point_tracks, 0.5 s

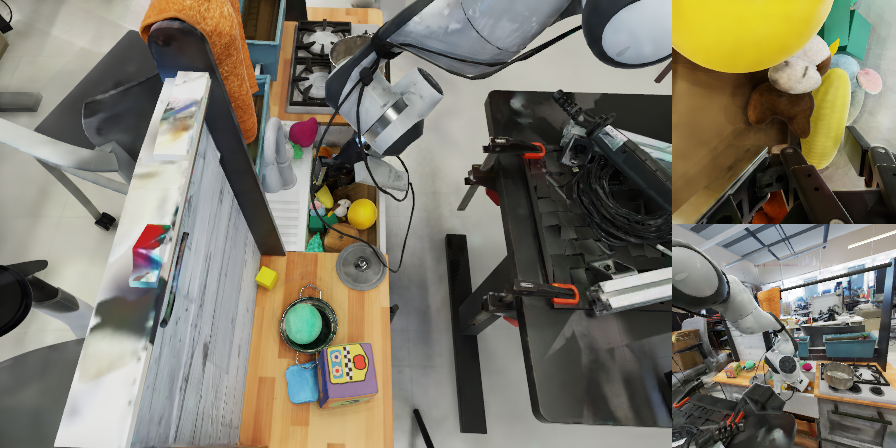R -28 -80 987, -57 51 64, -77 -7 -63, 40. Camera 775, 0 -45 -89
0: (355.4, 157.0, 0.911)
1: (334.1, 190.6, 1.007)
2: (313.3, 187.3, 0.968)

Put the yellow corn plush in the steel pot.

0: (354.9, 159.1, 0.911)
1: (327.1, 191.1, 0.995)
2: (320.2, 190.0, 0.983)
